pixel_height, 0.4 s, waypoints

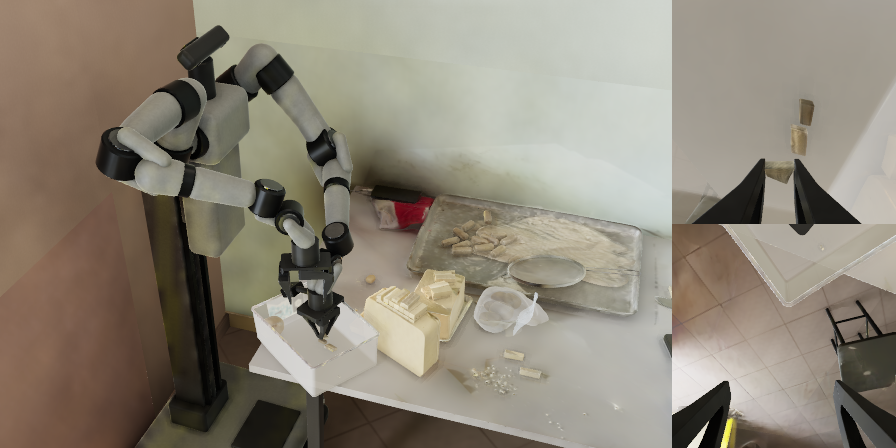R -60 1043 1250, 2 99 -15, 100 -1 4, 66. L -32 1256 1377, 4 100 -2, 63 -1 78, 18. Camera 1317, 0 56 83, 100 0 0

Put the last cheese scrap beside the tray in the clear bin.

R307298274500500500499 L321339038499502500495
